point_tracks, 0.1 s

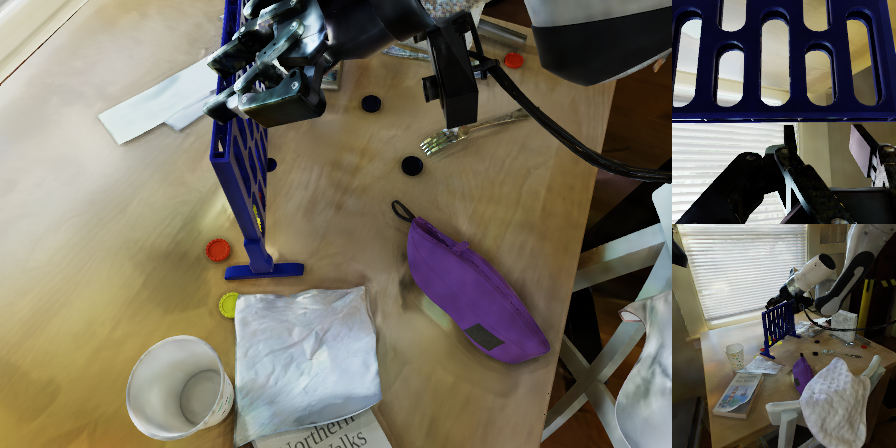R -92 -113 357, -82 29 49, 5 89 -45, 46. Camera 531, 0 -45 -89
0: (345.4, 6.5, 0.297)
1: (225.7, 56.4, 0.371)
2: (220.4, 117.5, 0.342)

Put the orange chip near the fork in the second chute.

0: (346.5, -1.6, 0.292)
1: (225.6, 50.6, 0.367)
2: (219.8, 112.4, 0.337)
